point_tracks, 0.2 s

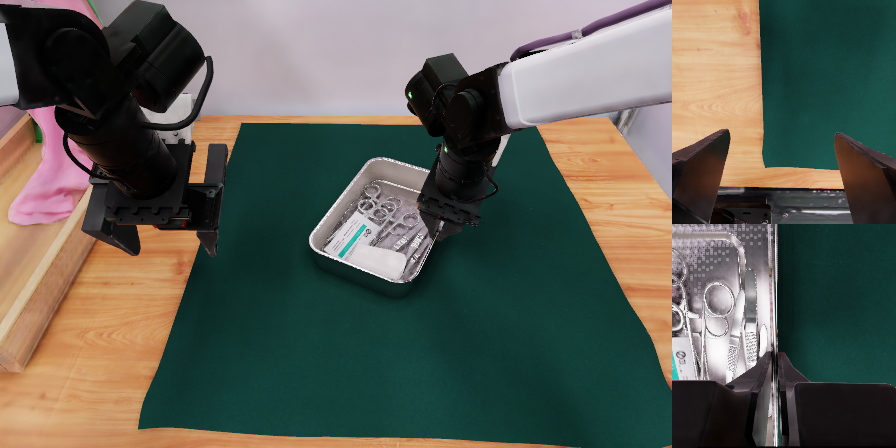R 147 7 627, 11 36 93, 89 39 -25, 5. L -182 20 497, 1 41 91, 100 0 -1, 86. Camera 494, -1 -71 -70
0: (450.5, 193.6, 0.516)
1: (430.8, 225.6, 0.630)
2: (447.6, 232.6, 0.624)
10: (126.8, 191.7, 0.387)
11: (221.0, 242.3, 0.496)
12: (127.5, 242.0, 0.498)

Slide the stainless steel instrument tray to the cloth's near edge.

0: (467.8, 224.5, 0.477)
1: (437.3, 257.6, 0.589)
2: (452.2, 261.5, 0.587)
10: (126.5, 192.0, 0.387)
11: (220.7, 242.4, 0.496)
12: (127.3, 242.2, 0.498)
